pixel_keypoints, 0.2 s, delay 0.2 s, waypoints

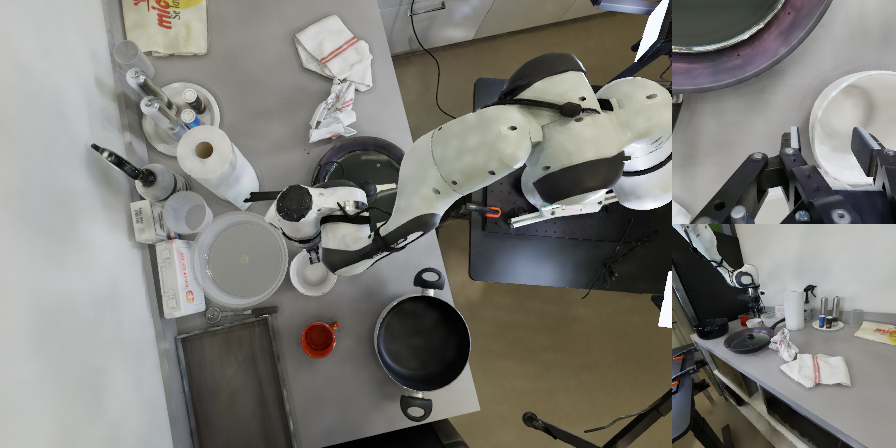R -62 55 1065, 4 27 96, 25 93 -27, 46. Camera 1185, 0 -13 -99

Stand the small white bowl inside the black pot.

R467520512471522510475553510
